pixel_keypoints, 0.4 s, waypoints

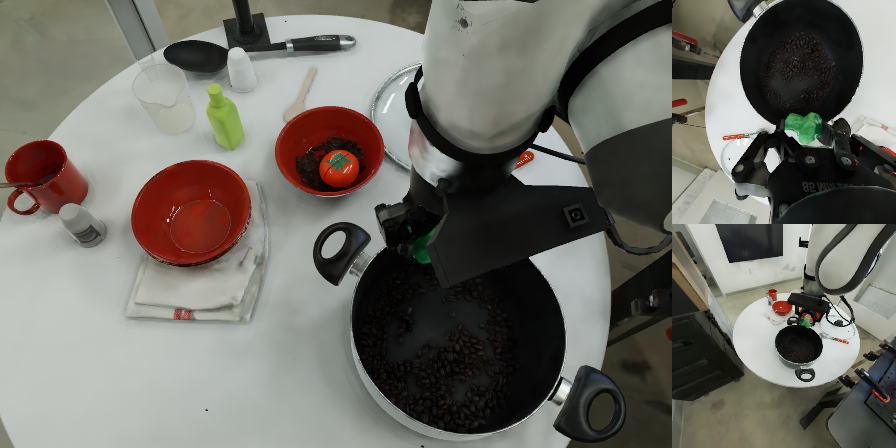R 107 16 553, 4 47 88, -94 31 -12, 63. Camera 667, -2 -46 -89

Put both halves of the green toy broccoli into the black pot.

R645530473636589476602611482
